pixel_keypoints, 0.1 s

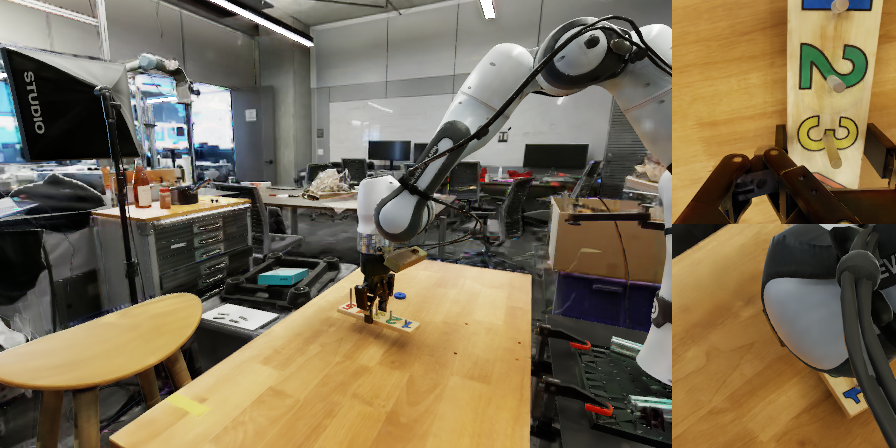R 99 229 895, 2 98 18, -64 15 -75, 55. Camera 453, 0 -98 -20

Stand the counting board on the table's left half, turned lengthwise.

R541571457546638442536644482
